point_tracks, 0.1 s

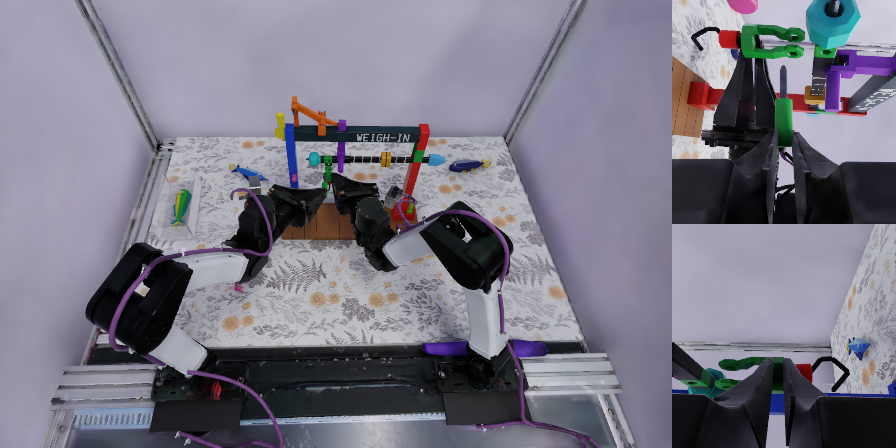R 3 -116 967, -19 -82 55, -3 56 83, 10. L -39 -71 889, 49 -65 59, 9 -63 -77, 12. Camera 899, 2 -57 -82
0: (346.9, 216.3, 0.901)
1: (337.4, 174.0, 0.954)
2: (337.0, 181.8, 0.979)
10: (290.4, 227.2, 0.818)
11: (319.5, 188.5, 0.877)
12: (318.8, 198.2, 0.901)

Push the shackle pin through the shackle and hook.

0: (346.9, 216.3, 0.901)
1: (337.4, 175.3, 0.958)
2: (337.1, 180.6, 0.975)
10: (291.3, 222.0, 0.808)
11: (321.5, 182.3, 0.860)
12: (321.5, 188.1, 0.877)
